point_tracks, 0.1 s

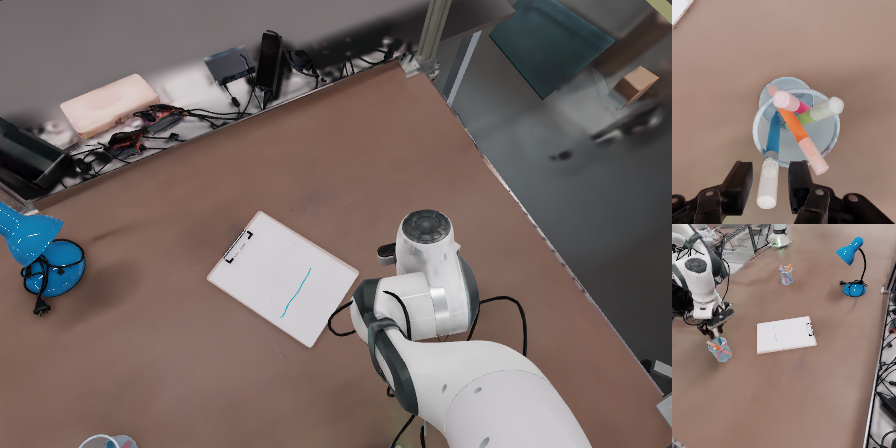R 173 200 957, 13 55 83, 97 -24 1, 30. Camera 1084, 3 -39 -92
0: (420.5, 295.4, 0.858)
1: (407.4, 322.5, 0.956)
2: (430.5, 316.7, 0.957)

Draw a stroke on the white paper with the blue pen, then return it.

0: (420.9, 291.9, 0.845)
1: (399.8, 321.7, 0.943)
2: (438.8, 311.9, 0.944)
